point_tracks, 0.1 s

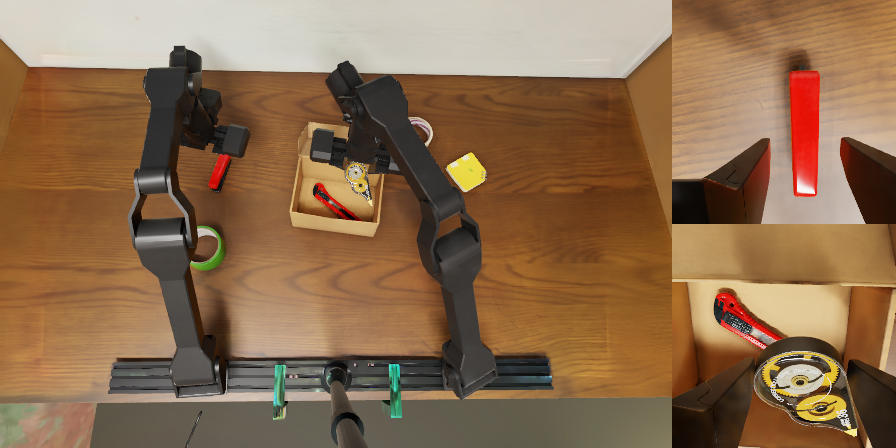R 41 -115 829, -8 28 96, 99 15 4, 43. L -274 -166 889, -2 24 97, 97 22 -3, 36. Camera 895, 4 -33 -94
0: (364.4, 139.8, 0.714)
1: (340.8, 165.6, 0.827)
2: (371.1, 170.3, 0.830)
10: (194.1, 122.3, 0.772)
11: (224.0, 151.3, 0.888)
12: (199.3, 145.8, 0.890)

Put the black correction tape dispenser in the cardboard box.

0: (358.6, 145.9, 0.750)
1: (347.6, 173.1, 0.864)
2: (356.9, 174.5, 0.864)
10: (194.1, 122.3, 0.772)
11: (224.3, 151.4, 0.888)
12: (199.0, 145.7, 0.890)
